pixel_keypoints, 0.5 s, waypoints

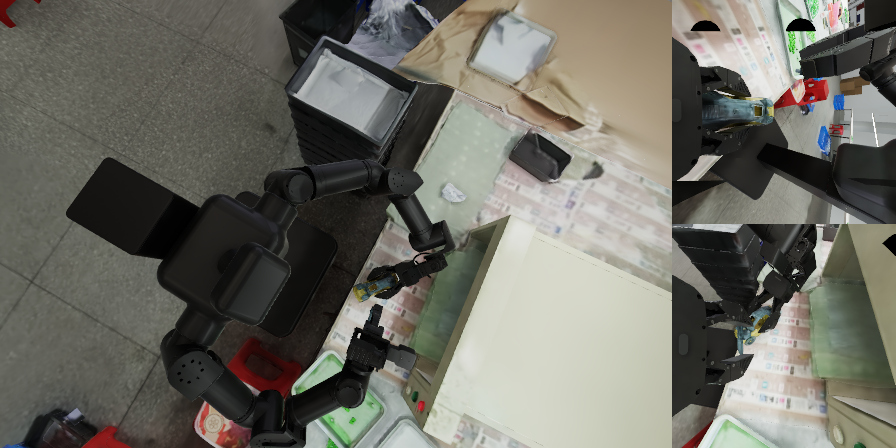R 124 303 1050, 19 -13 97, -30 94 18, 58. L 137 229 1177, -74 44 51, -41 -89 18, 59. Camera 1249, 0 -19 -98

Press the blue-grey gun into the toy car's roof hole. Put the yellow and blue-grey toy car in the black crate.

R548662512548627516534642508 L561606498530598502532621505
